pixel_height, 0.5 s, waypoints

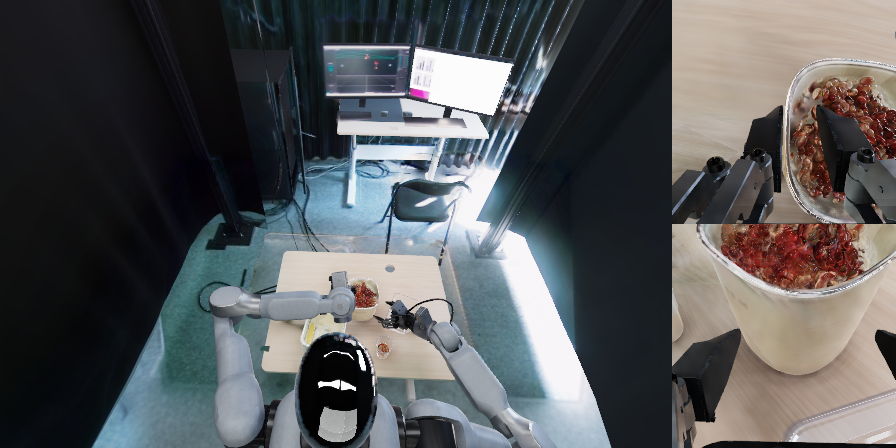R 187 1148 594, -63 50 59, 68 -1 73, 82. L 42 1079 656, 9 75 66, 99 -16 5, 23. Camera 1262, 0 73 68, 100 0 0

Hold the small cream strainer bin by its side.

R380309108500500500499 L346287176500498500499
